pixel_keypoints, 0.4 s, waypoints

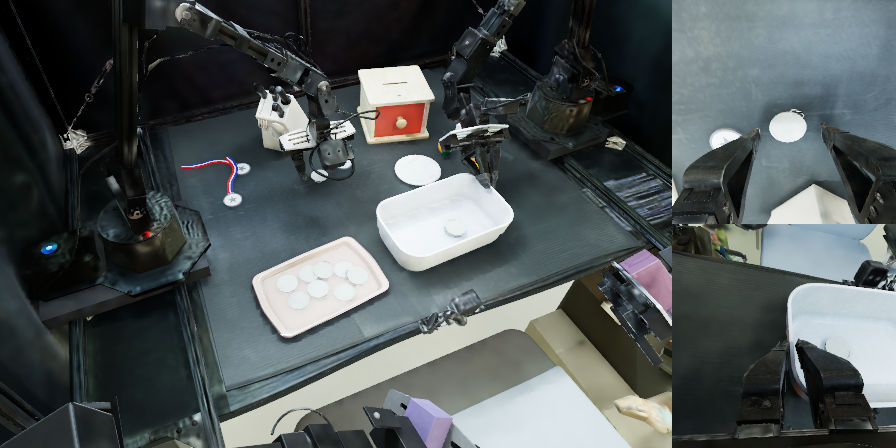R 297 -79 902, 28 94 -18, -88 18 -44, 5. L -38 -116 1014, -1 68 73, -92 28 -27, 58. Camera 680, 0 -68 -73

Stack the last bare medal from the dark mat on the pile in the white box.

R632356500656438499648441501 L481357505468431506498419504
